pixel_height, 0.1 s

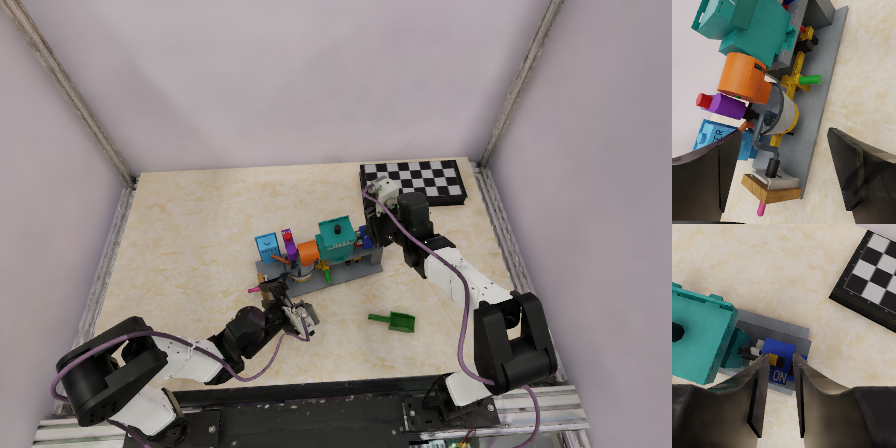R 86 814 548, -50 49 71, 82 2 57, 26. L -99 873 397, 61 22 76, 47 67 -58, 90. Camera 983, 0 83 56, 100 0 0

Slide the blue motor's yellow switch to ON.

R380224168502510494501 L296292110500500500500
